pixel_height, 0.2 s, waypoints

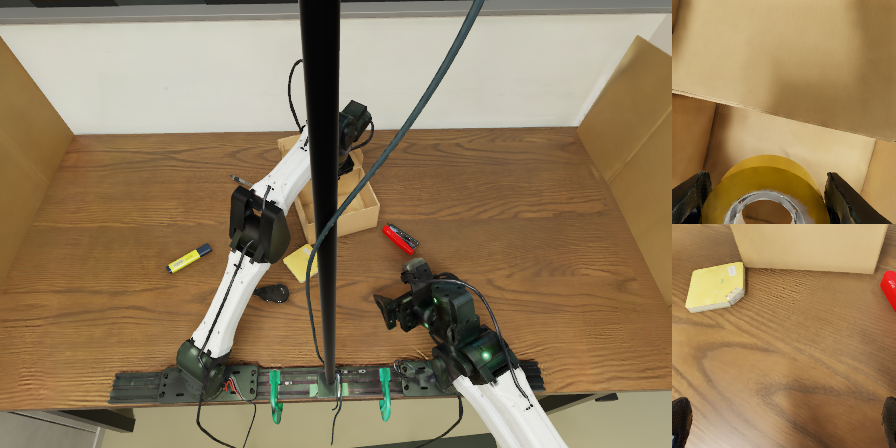R 134 797 361, -50 52 69, 84 12 53, 91. L -25 764 652, -18 92 34, 86 -2 50, 54. Camera 907, 1 83 55, 100 -1 0

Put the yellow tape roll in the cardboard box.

R395289110 L325177137500499503495
